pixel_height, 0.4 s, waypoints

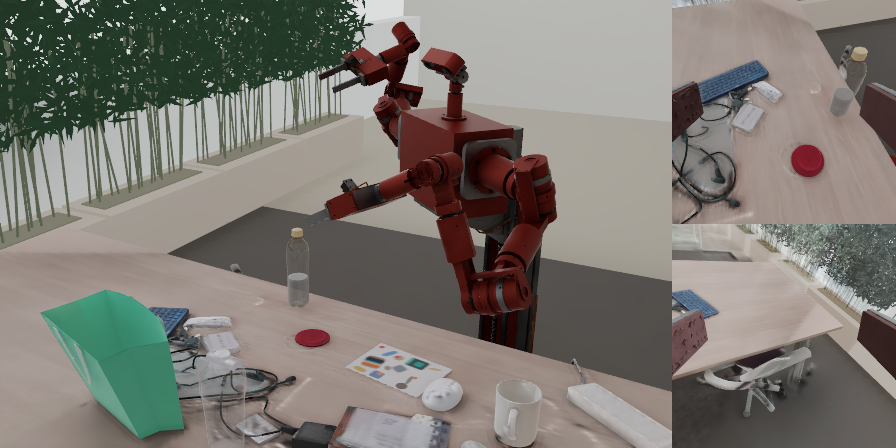R -20 363 2286, -88 33 -34, -43 -25 87, 94. L -20 536 1522, -65 49 58, 68 4 73, 94. Camera 901, 0 34 94, 100 0 0

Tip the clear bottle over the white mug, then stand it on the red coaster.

R329082538500500500500 L313239274521544508500
